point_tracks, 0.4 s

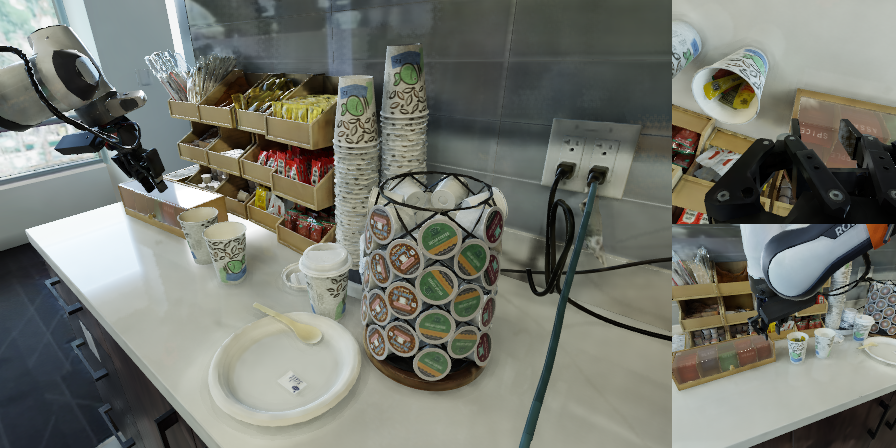R -416 -85 900, 31 77 56, -85 -4 53, 44. Camera 453, -4 -90 -42
0: (123.4, 141.0, 0.832)
1: (164.2, 187.0, 0.883)
2: (147.3, 187.3, 0.917)

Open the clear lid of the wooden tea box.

0: (90.8, 153.6, 0.858)
1: (142.7, 187.5, 0.916)
2: (129.3, 189.8, 0.954)
